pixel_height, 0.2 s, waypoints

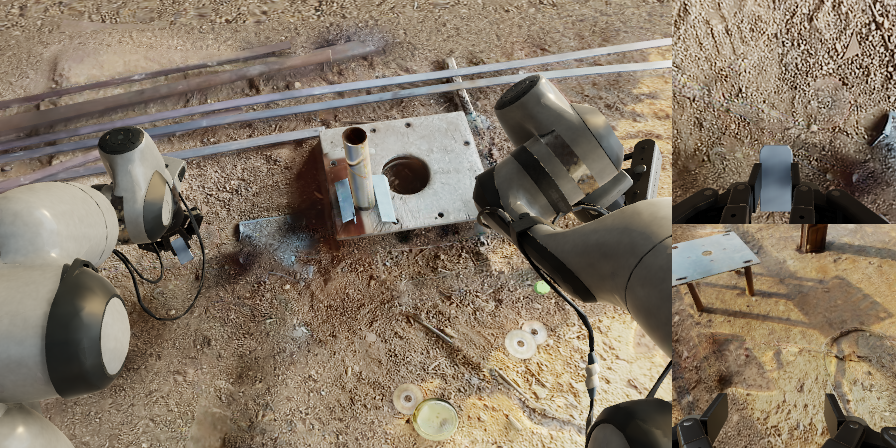R 468 786 391, 67 66 -34, -40 -6 -92, 81. L -322 1027 523, 1 100 -1, 86 -1 52, 28. Camera 1128, 0 87 49, 100 0 0

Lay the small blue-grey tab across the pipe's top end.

R635252341 L199224171502511502473
